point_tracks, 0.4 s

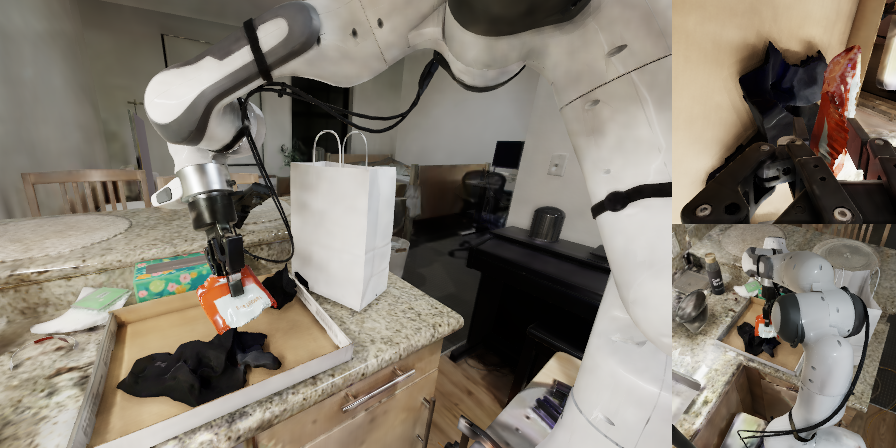R -183 116 479, 27 96 -3, 64 -20 -75, 33. Camera 401, 4 -95 -30
0: (215.3, 224.2, 0.483)
1: (227.4, 289.9, 0.499)
2: (238.0, 289.3, 0.459)

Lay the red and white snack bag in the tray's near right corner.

0: (254.8, 229.4, 0.487)
1: (268.2, 292.9, 0.508)
2: (287.0, 290.2, 0.478)
